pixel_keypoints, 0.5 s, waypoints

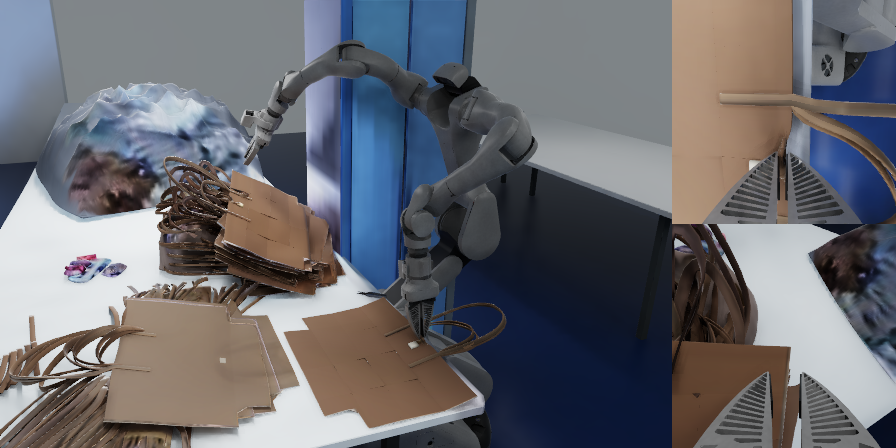R -350 -257 2334, -49 65 59, -7 -70 71, 33. L 242 312 1694, 7 96 28, 94 -16 31, 8. Camera 920, 0 -94 -34

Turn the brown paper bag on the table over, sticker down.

R425370500412410498412396502 L585611504590667503583669505
